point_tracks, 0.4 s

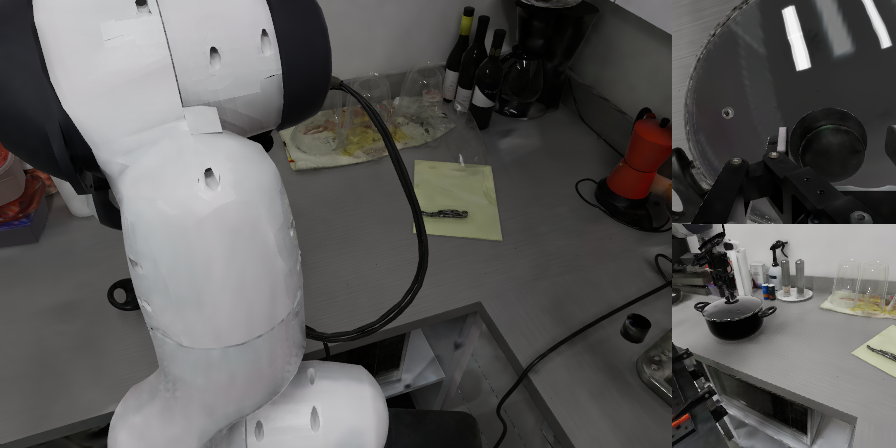R -265 53 944, 0 69 72, -100 5 -5, 71. Camera 874, 0 -69 -73
0: (185.3, 207.1, 0.857)
1: (222.8, 250.3, 0.946)
2: (175.3, 252.5, 0.942)

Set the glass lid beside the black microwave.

0: (184.7, 206.4, 0.858)
1: (222.4, 249.5, 0.947)
2: (174.6, 251.9, 0.943)
